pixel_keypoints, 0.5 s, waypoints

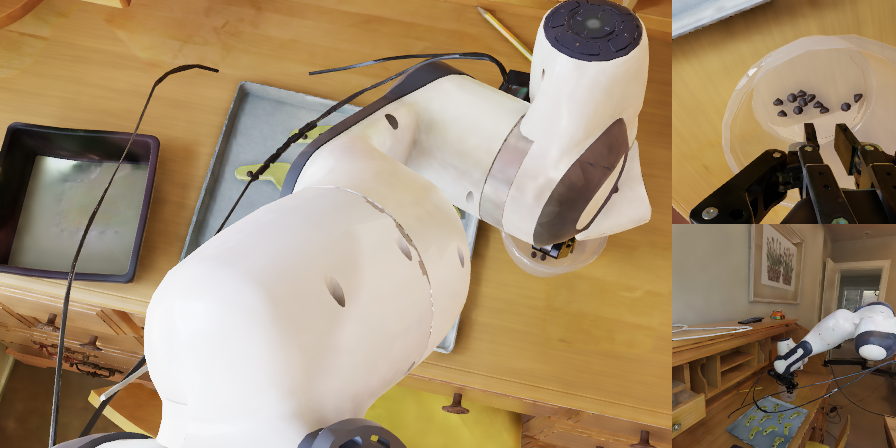R 253 11 874, 20 45 87, 53 -80 28, 16. Camera 843, 0 -36 -93

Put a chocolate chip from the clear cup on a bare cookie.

R737436507722539506738495507
